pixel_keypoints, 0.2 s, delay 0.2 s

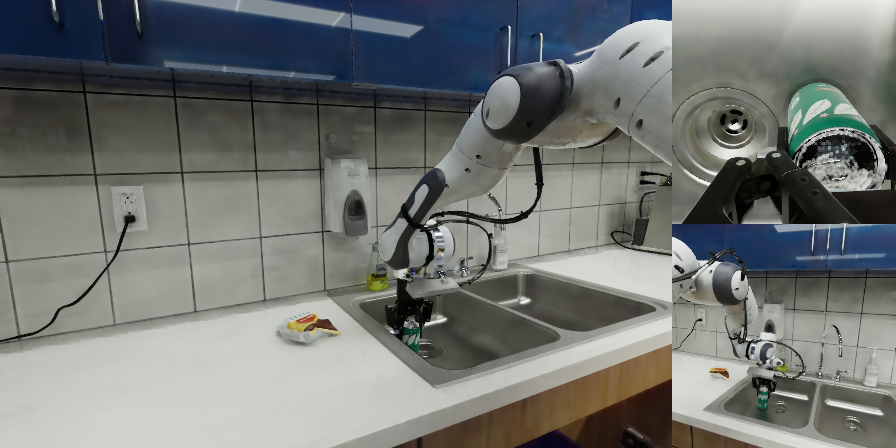R 198 307 916, 0 99 12, -92 5 -40, 59. Camera 373, -3 -99 -13

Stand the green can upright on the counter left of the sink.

R573587494578650485567654503
